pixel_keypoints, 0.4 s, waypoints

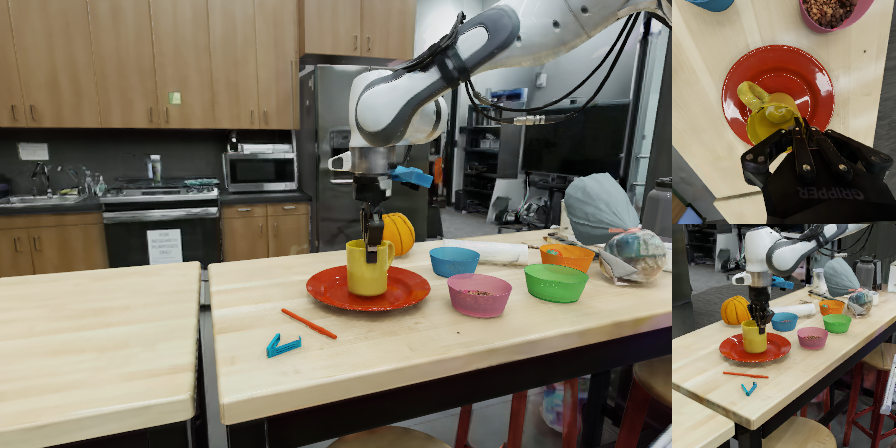R 70 64 804, 2 98 21, 8 21 -98, 8. Camera 337, -1 -98 -22

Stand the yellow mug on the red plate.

R536462497535549493537554503
